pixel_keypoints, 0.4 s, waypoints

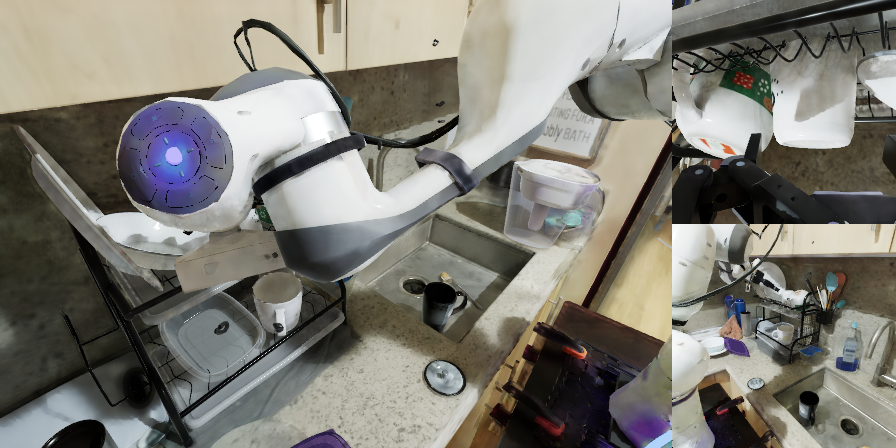R -173 -29 531, -22 3 98, -95 23 -22, 88. Camera 638, -1 -85 -52

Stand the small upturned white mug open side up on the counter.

R388466671426461632367478642
